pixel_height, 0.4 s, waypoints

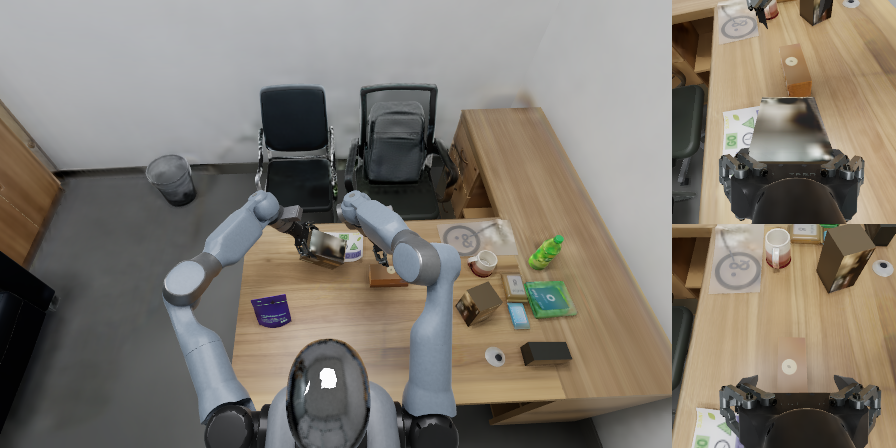R 173 1145 663, 39 92 0, 3 -2 -100, 103. L -71 1170 710, 55 84 1, -14 10 -98, 93. Camera 1349, 0 82 57, 100 1 0

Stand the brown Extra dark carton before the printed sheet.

R386254204500500500501 L340262115488486452460
